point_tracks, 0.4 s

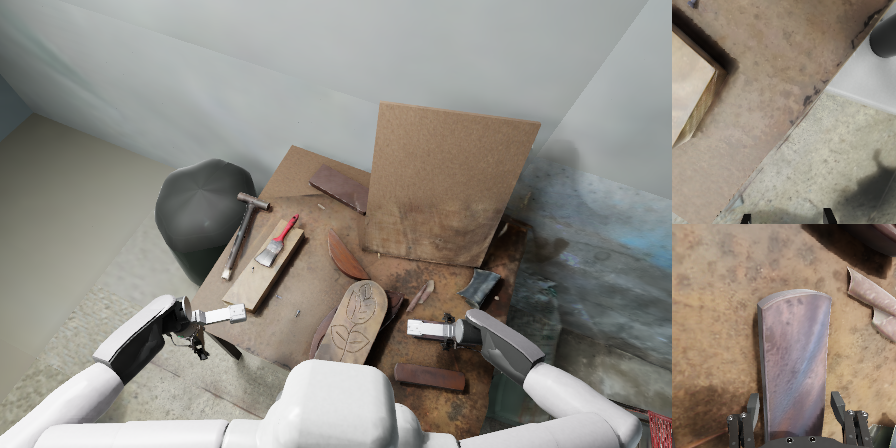R 339 336 1234, 1 26 97, 14 -96 26, 68. L -380 337 1137, -2 49 87, 27 84 -47, 69. Camera 1260, 2 -49 -87
0: (455.5, 331.8, 1.119)
1: (443.8, 346.4, 1.223)
2: (445.7, 317.3, 1.246)
10: (191.1, 330.4, 1.032)
11: (205.5, 356.6, 1.116)
12: (201.9, 326.2, 1.158)

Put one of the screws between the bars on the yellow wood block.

0: (456.1, 332.1, 1.113)
1: (444.2, 347.1, 1.217)
2: (446.1, 317.2, 1.241)
10: (194.4, 329.3, 1.035)
11: (209.1, 355.6, 1.118)
12: (204.2, 325.3, 1.160)
